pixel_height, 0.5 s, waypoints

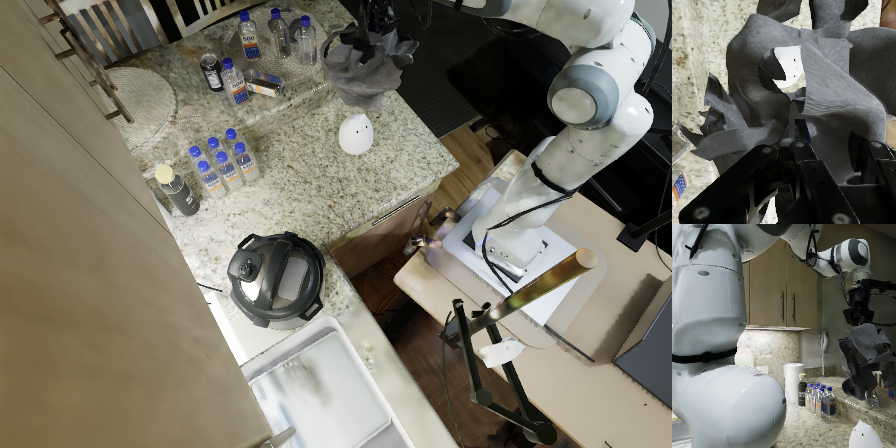R 97 738 829, 1 100 0, 49 0 -87, 31. Camera 1454, 0 92 40, 100 0 0

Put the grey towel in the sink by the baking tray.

R370090742496484506469
